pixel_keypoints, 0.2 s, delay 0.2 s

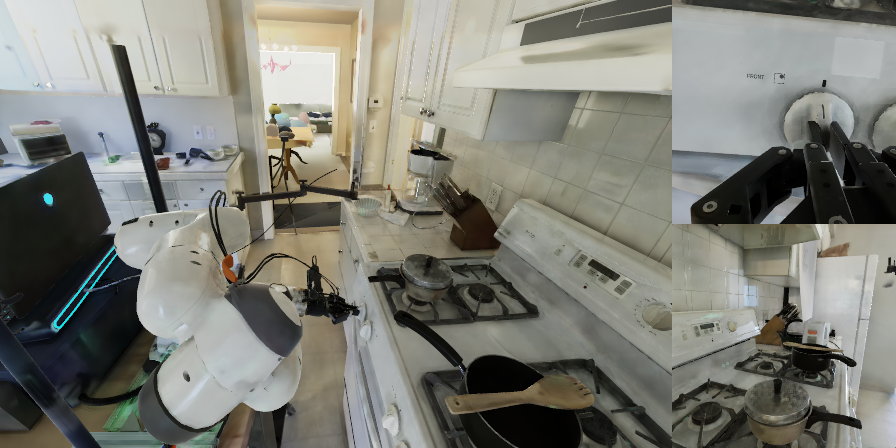R 63 288 904, 94 23 24, 15 37 -92, 11. Camera 614, 3 -88 -47

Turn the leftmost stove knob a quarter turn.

R485621500519630495521629507
